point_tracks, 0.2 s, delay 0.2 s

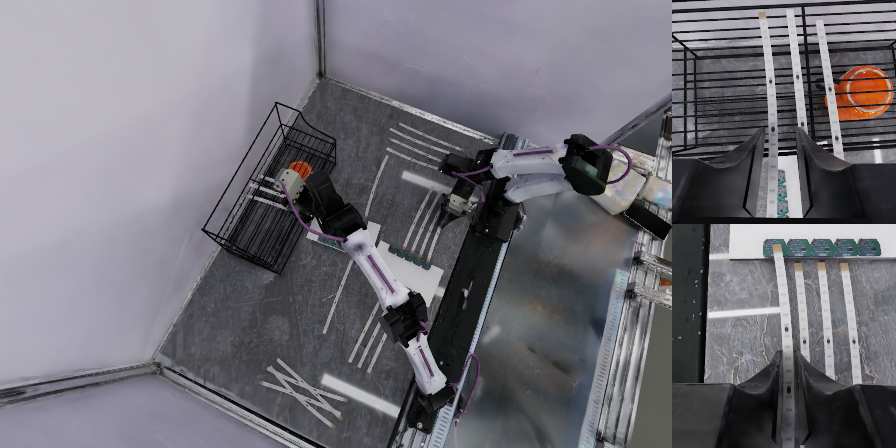R 338 0 1154, -41 88 23, -89 -45 11, 8. L -120 -52 1009, -73 -20 65, 46 -85 26, 27. Camera 1142, 1 -31 -95
0: (460.9, 189.9, 1.126)
1: (446.4, 225.9, 1.152)
2: (438.2, 221.9, 1.155)
10: (323.5, 213.1, 0.931)
11: (297.0, 198.2, 1.015)
12: (288.6, 212.4, 1.003)

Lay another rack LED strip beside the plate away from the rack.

0: (462.1, 191.0, 1.125)
1: (447.1, 226.9, 1.148)
2: (441.2, 224.2, 1.150)
10: (321.2, 213.2, 0.922)
11: (292.6, 198.4, 1.001)
12: (284.2, 213.4, 0.987)
